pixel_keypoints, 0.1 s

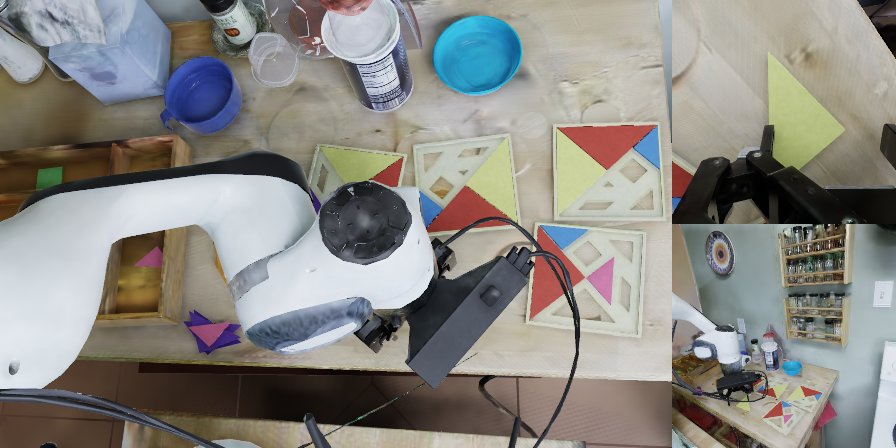R 94 104 841, 21 31 93, -68 73 -9, 77. Camera 856, -23 -29 -93

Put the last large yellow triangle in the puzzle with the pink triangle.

R567580496607566495552657498
